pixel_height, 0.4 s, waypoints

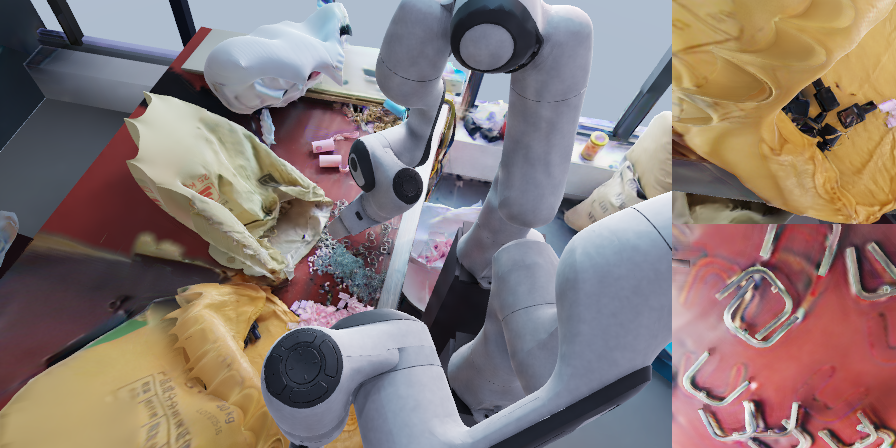R 51 968 648, -32 89 33, -79 -5 -61, 16. L -27 690 118, 0 100 1, 19 -1 98, 78. Camera 1002, 0 84 54, 100 0 0

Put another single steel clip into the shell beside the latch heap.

R364189065482551507496 L316424312500500500500
